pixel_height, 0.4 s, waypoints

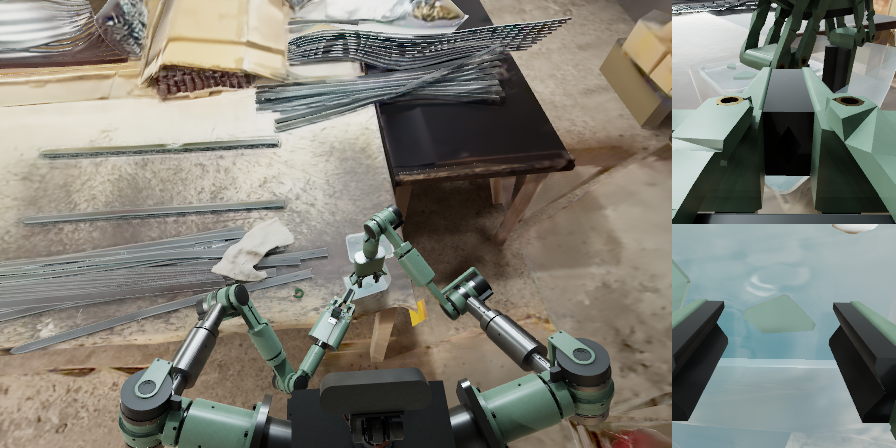R 79 1286 598, 0 100 -1, 95 0 32, 49. L 17 1242 534, 46 12 88, 89 -1 -46, 0. Camera 1321, -2 84 55, 100 2 0

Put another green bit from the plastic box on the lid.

R367282031500500500502 L350294076499500501500
